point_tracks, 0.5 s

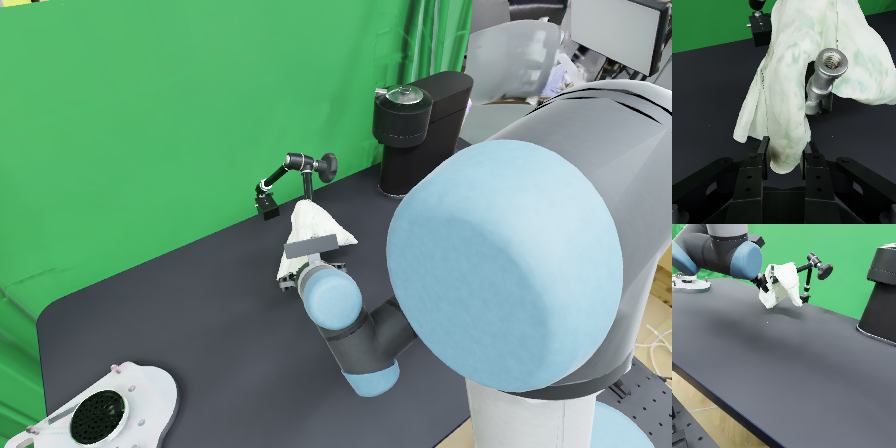R -57 101 789, -19 -1 98, 96 -20 18, 25. Camera 748, 0 -68 -73
0: (316.8, 281.0, 0.671)
1: (298.5, 274.5, 0.785)
2: (319.2, 269.7, 0.793)

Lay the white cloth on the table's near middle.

0: (314.4, 277.1, 0.659)
1: (302.1, 269.5, 0.775)
2: (311.5, 267.4, 0.778)
